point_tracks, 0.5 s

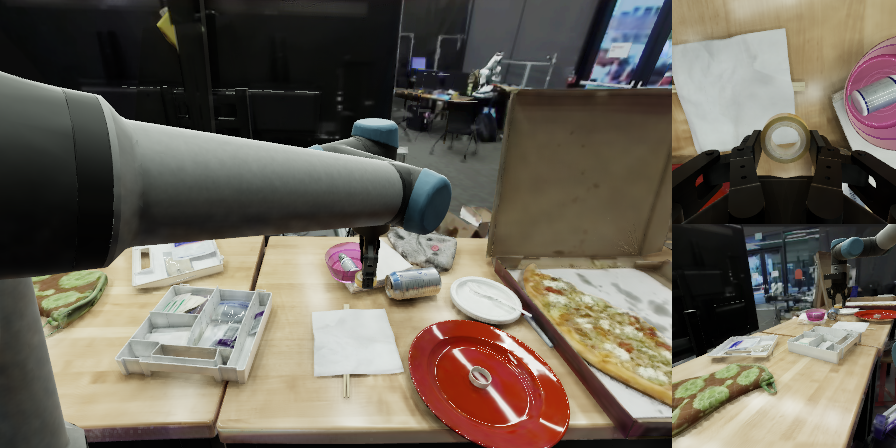R 65 102 669, 0 88 47, 5 -47 88, 42. Camera 518, 3 -88 -47
0: (370.5, 221.8, 0.612)
1: (368.0, 282.9, 0.642)
2: (366.9, 264.7, 0.696)

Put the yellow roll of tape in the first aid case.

0: (259.2, 230.5, 0.602)
1: (263.5, 285.6, 0.649)
2: (266.1, 278.9, 0.668)
